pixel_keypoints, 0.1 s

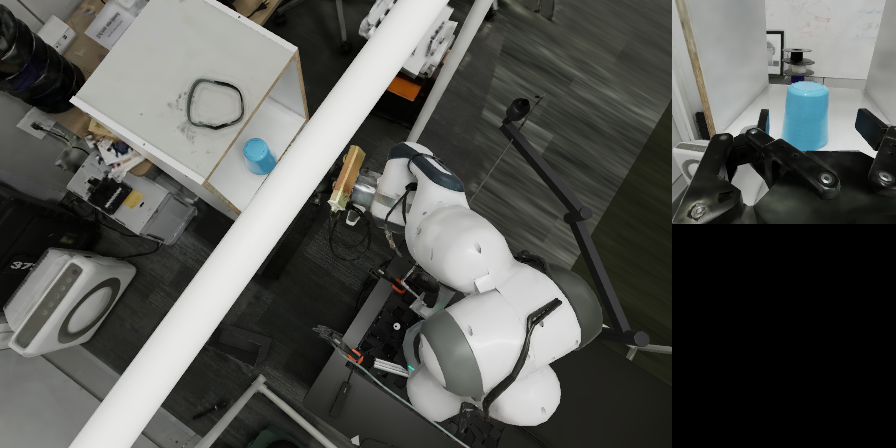R -114 -139 989, -94 -32 9, 33 -93 17, 87. Camera 1224, 0 -17 -99

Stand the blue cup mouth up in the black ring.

R499432517444441515461375514
